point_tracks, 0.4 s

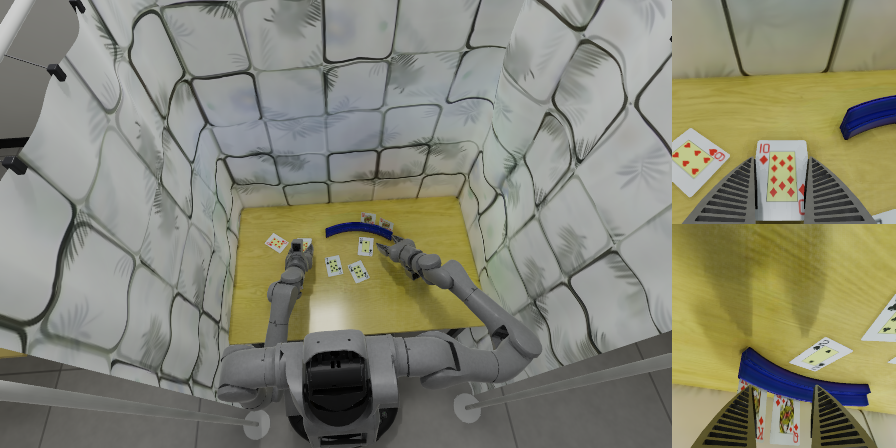R 202 72 1517, -32 -23 92, -88 42 -21, 62. L -136 95 1567, 4 -32 95, 100 1 -3, 53. Camera 1447, -3 -49 -87
0: (400.3, 250.6, 1.407)
1: (394.8, 237.6, 1.525)
2: (377.2, 246.3, 1.509)
10: (299.7, 258.4, 1.453)
11: (312.0, 246.9, 1.566)
12: (294.6, 246.7, 1.568)

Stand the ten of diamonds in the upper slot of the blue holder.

0: (400.3, 250.6, 1.407)
1: (394.8, 237.5, 1.525)
2: (377.2, 246.3, 1.508)
10: (308.2, 255.4, 1.429)
11: (321.5, 247.0, 1.542)
12: (306.4, 245.0, 1.548)
